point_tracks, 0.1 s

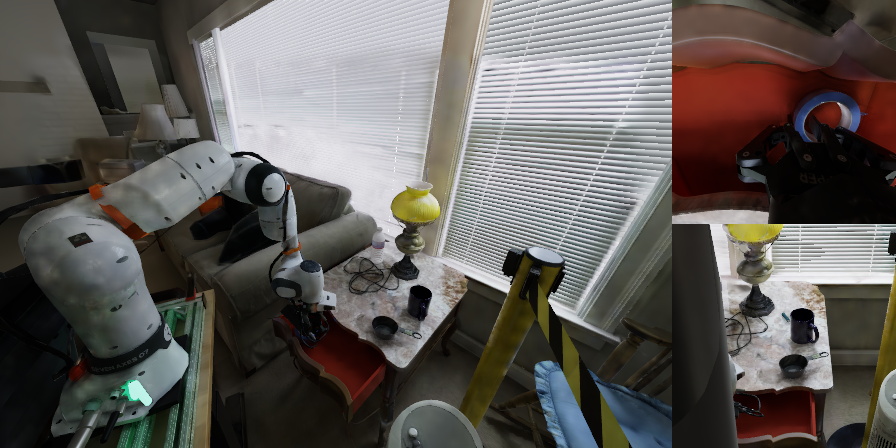R -87 446 951, 0 89 45, -69 -33 65, 36. Camera 744, 0 -89 -45
0: (313.0, 313.7, 0.897)
1: (318.8, 339.9, 0.933)
2: (310.0, 331.0, 0.969)

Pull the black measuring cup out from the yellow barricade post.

0: (312.4, 305.4, 0.877)
1: (318.5, 332.3, 0.914)
2: (309.2, 323.8, 0.949)
